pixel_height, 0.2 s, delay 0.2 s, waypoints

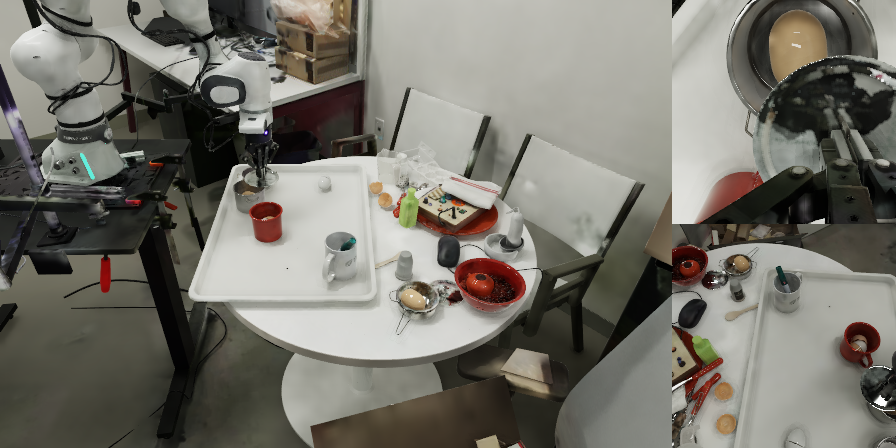R -217 704 1221, -2 100 2, 73 1 68, 3. Camera 828, 0 59 81, 100 0 0

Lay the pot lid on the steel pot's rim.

R256173129499498499497
